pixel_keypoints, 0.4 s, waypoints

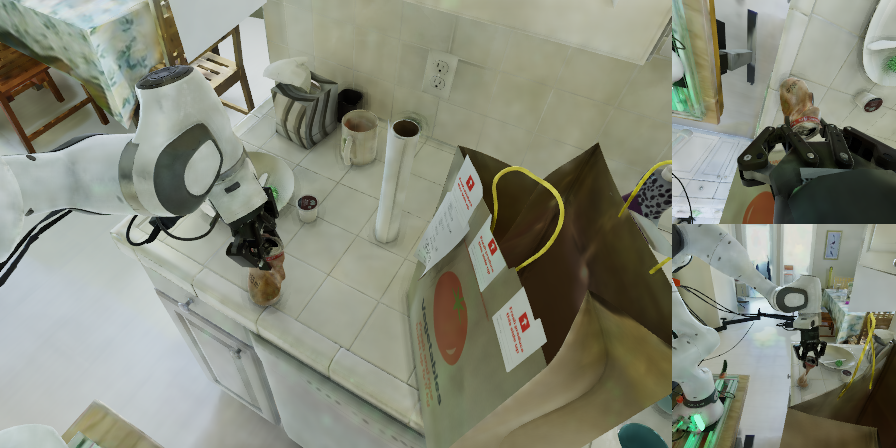R -112 49 778, 25 65 72, 23 -76 60, 50. Camera 762, 0 -62 -78

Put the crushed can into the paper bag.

R403460474430544494436523462
